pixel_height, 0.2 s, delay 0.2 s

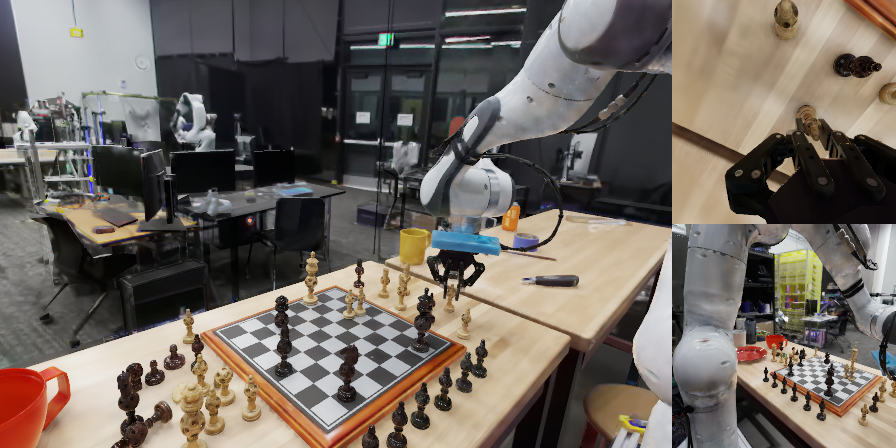R 297 376 818, 0 100 0, -95 0 30, 21. Camera 420, 1 25 97, 100 -4 0

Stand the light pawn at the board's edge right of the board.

R452292049500500500521
